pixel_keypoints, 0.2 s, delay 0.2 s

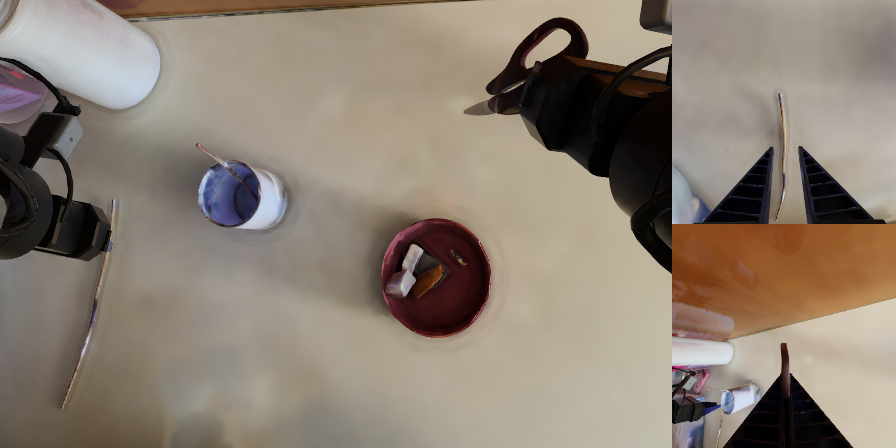R 154 -113 616, -25 -52 81, 94 8 34, 6. L -264 20 919, 23 14 96, 95 16 -25, 27. Camera 861, -24 -8 -97

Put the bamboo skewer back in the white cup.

R797378500697268502720273498 L201508507284537506243525507
